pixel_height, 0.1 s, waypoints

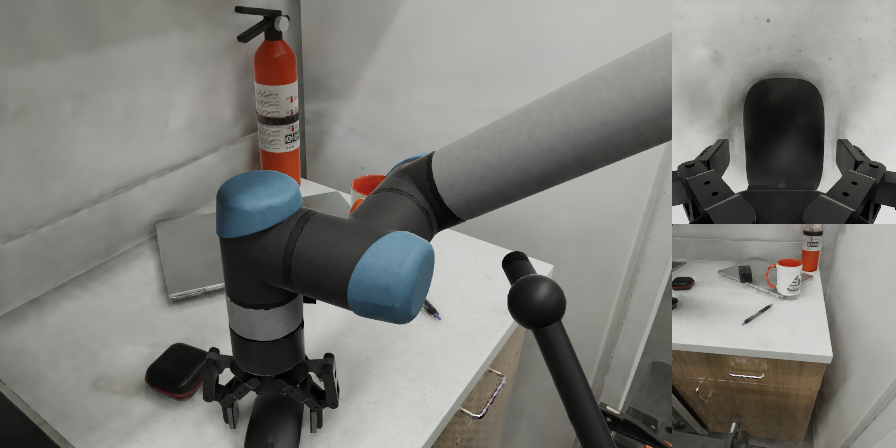R -71 526 441, -1 100 0, 100 1 -6, 85. Camera 549, 0 51 86, 100 0 0

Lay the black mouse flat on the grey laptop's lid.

R275424019500500499501
